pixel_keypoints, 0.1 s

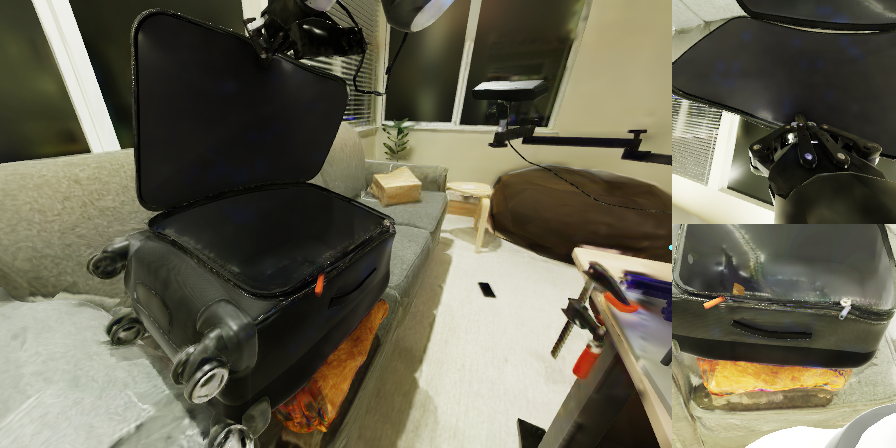R -140 -321 497, -59 13 80, -70 40 -58, 1. Camera 579, -2 -91 -42

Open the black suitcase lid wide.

R440176529419249519413249526
